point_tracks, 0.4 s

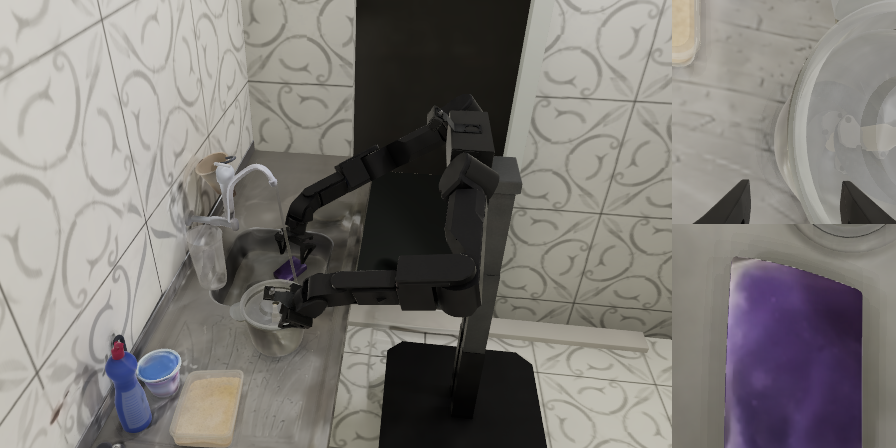R -151 111 2052, -19 93 31, -80 -34 50, 90. L -132 237 1481, -56 48 67, 3 -80 60, 36. Camera 1226, 0 -83 -56
0: (298.6, 223.9, 2.014)
1: (304.7, 261.8, 2.024)
2: (280.8, 250.4, 2.079)
10: (308.8, 299.6, 1.401)
11: (284.2, 308.9, 1.498)
12: (282.3, 328.8, 1.464)

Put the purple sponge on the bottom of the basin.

0: (298.9, 211.3, 1.990)
1: (304.4, 250.0, 1.998)
2: (280.1, 238.5, 2.054)
10: (313.1, 296.4, 1.386)
11: (287.3, 304.8, 1.484)
12: (285.4, 325.7, 1.449)
